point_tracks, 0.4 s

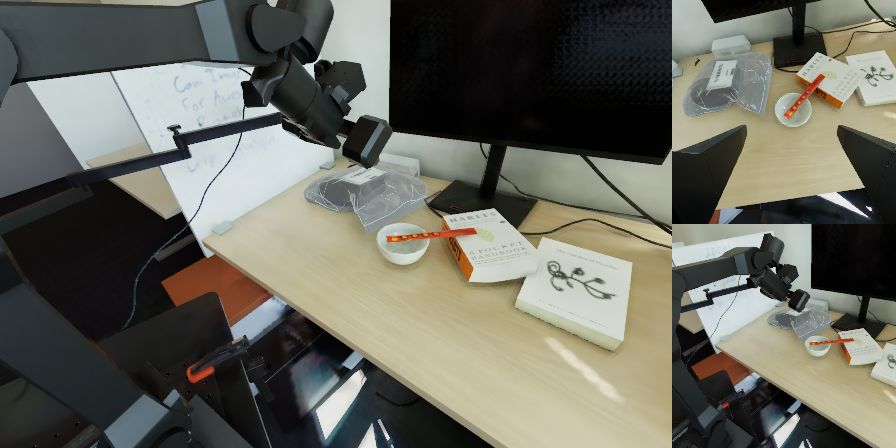R 29 -121 462, 53 26 81, 67 45 -59, 85. Camera 516, -11 -81 -58
0: (309.9, 109.1, 0.365)
1: (332.7, 142.9, 0.493)
2: (377.7, 161.7, 0.431)

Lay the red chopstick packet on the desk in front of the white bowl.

0: (352.8, 138.5, 0.476)
1: (371.6, 165.2, 0.596)
2: (398.9, 190.5, 0.522)
